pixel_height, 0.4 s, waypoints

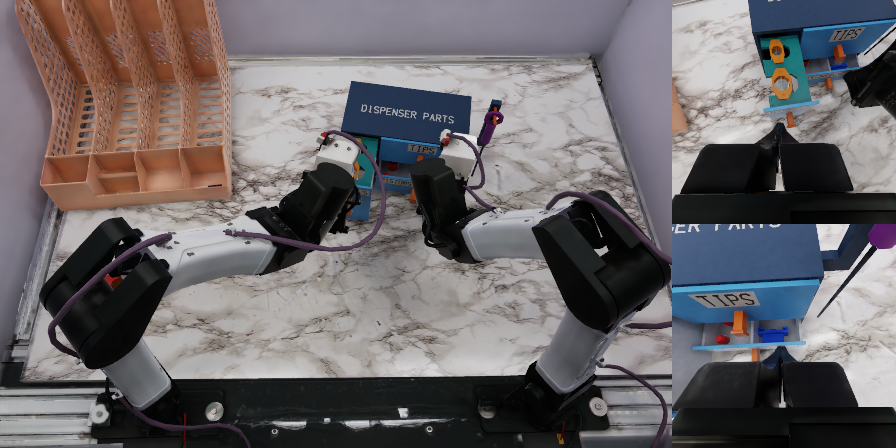R 198 873 570, 18 47 87, 98 0 -20, 0. L 8 815 511, 30 51 81, 95 -4 -32, 0. Camera 917, 1 87 50, 100 -1 0

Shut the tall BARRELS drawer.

R435172039500495500500 L344177105506501502500
